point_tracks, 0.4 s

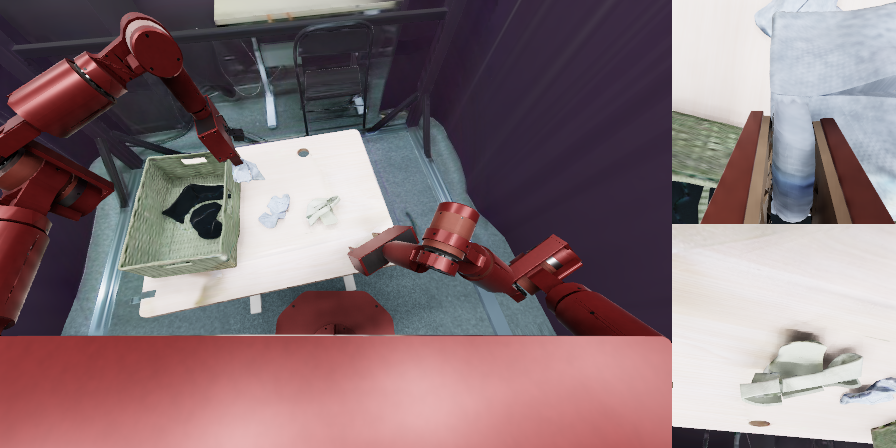R 77 54 618, -27 -2 96, -85 47 -23, 69. L -266 -171 615, 15 46 87, 42 77 -48, 9. Base. Head 0 64. Camera 701, 0 -44 -90
0: (385.7, 249.6, 0.503)
1: (377.7, 235.8, 0.629)
2: (350.6, 252.0, 0.608)
10: (208.8, 122.5, 0.510)
11: (238.3, 163.9, 0.608)
12: (236.0, 157.1, 0.622)
base: (0.000, 0.000, 0.000)
head: (0.000, 1.120)

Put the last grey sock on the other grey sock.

0: (385.6, 249.5, 0.503)
1: (377.5, 235.8, 0.629)
2: (350.6, 252.0, 0.608)
10: (226.8, 138.1, 0.558)
11: (251.0, 173.3, 0.658)
12: (249.4, 168.7, 0.668)
